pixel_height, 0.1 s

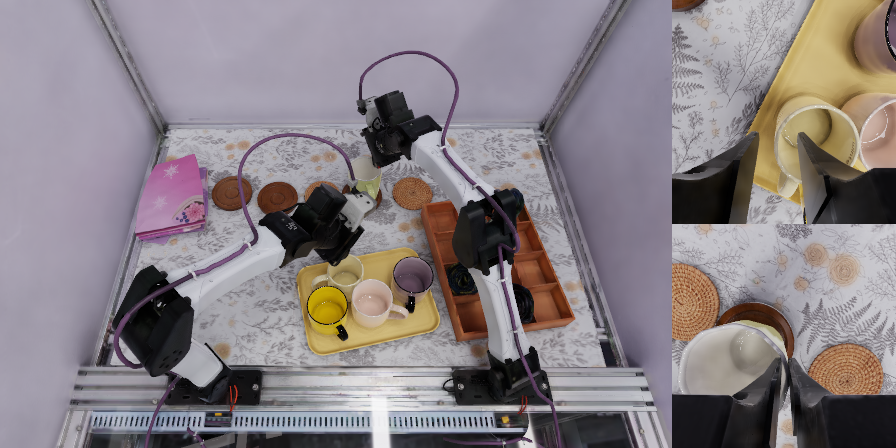R 96 853 704, -29 79 54, 87 -1 48, 7. L 3 840 448, 49 77 41, 64 0 -77, 32. Camera 976, -1 86 52, 100 1 0

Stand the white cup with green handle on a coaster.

R373163114501500502493 L339256094499500501499
